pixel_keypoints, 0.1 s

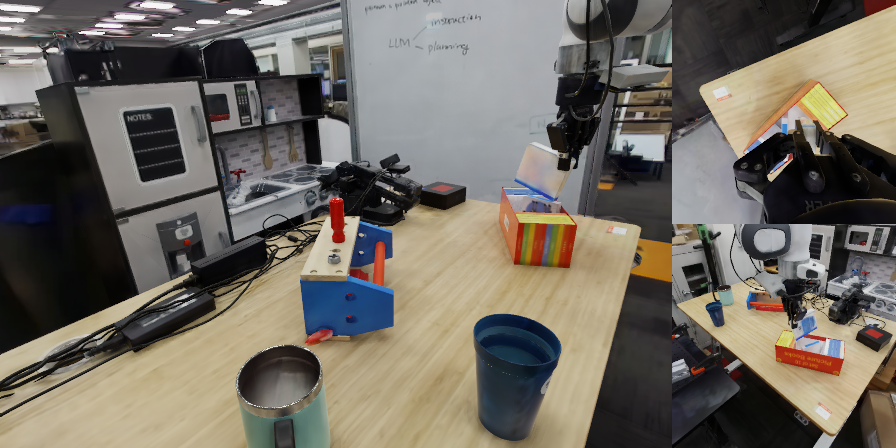R 467 -121 735, 8 93 36, -88 23 -41, 21. Camera 386, -6 -93 -36

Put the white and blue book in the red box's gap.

R738318512730409509724412520
